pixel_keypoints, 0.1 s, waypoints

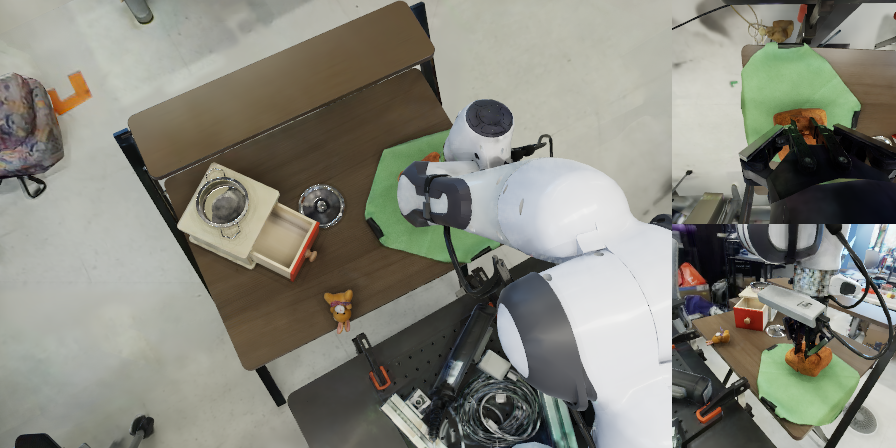R 220 -58 1184, 0 28 96, -87 47 -14, 27. Camera 1197, 0 -28 -96

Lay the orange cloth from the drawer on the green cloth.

R621424496614454495606461498
